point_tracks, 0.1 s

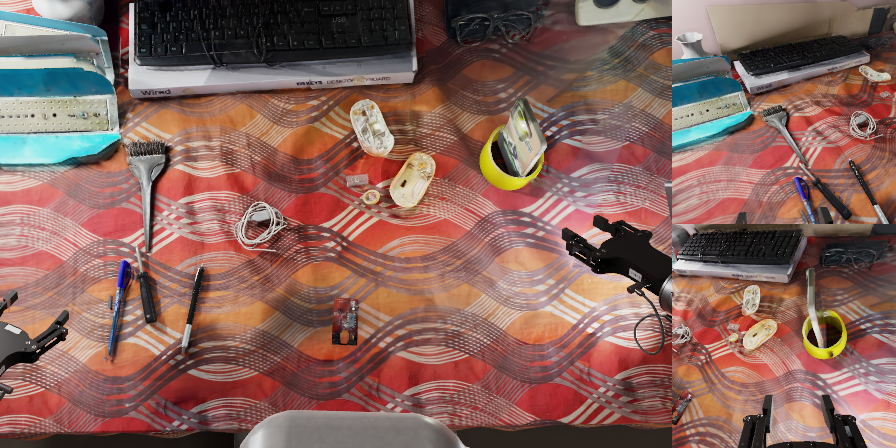R 325 9 925, -46 -43 78, 88 -30 36, 46. L -401 115 954, 32 -59 75, 93 36 -11, 70. Camera 1100, 0 -25 -97
0: (663.2, 275.9, 0.832)
1: (567.9, 239.0, 0.913)
2: (606.5, 223.7, 0.937)
10: (-27.5, 377.2, 0.864)
11: (65.1, 322.9, 0.949)
12: (5.4, 297.5, 0.958)

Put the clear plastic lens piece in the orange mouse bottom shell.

0: (615.6, 254.7, 0.858)
1: (526.1, 226.0, 0.942)
2: (564.0, 211.8, 0.967)
